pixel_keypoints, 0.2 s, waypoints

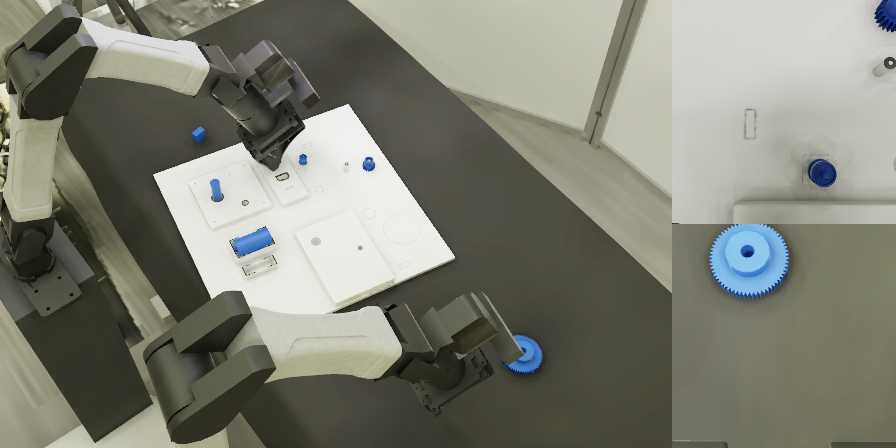R 144 242 1116, 44 34 83, 41 74 -53, 9. L -116 -110 1394, 41 36 84, 44 72 -53, 27. Camera 1098, 0 -58 -81

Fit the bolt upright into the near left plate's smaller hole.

R557678467586693469595710474 L398347491441404493431379491
